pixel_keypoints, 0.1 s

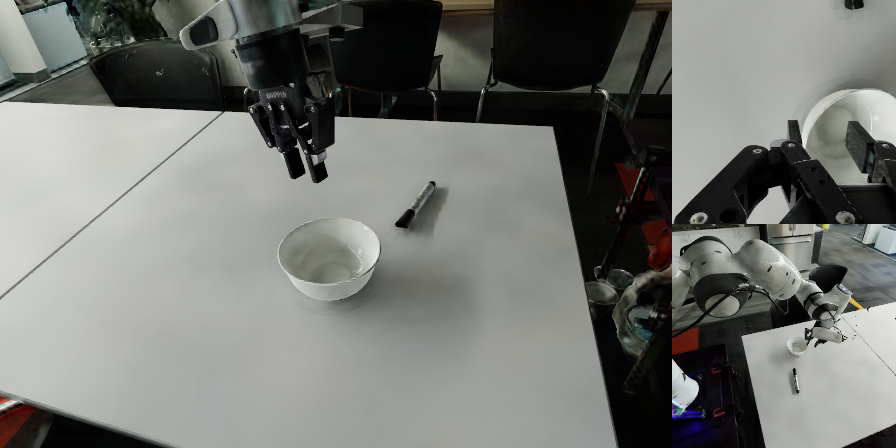R -37 -69 549, 24 85 46, 69 18 -70, 41. Camera 405, -8 -79 -61

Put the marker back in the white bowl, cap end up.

R532267539514392560571407554
